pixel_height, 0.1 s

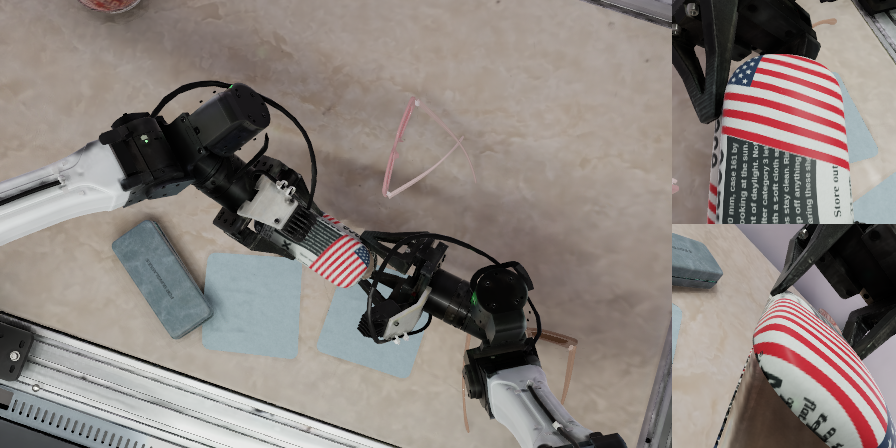R 39 991 97, -87 17 46, 19 -75 64, 58. L -44 962 125, 69 58 -44, -55 1 -83, 57. Camera 1125, 0 99 14, 100 0 0

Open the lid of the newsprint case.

R367256135504498498520 L299233163499500500490
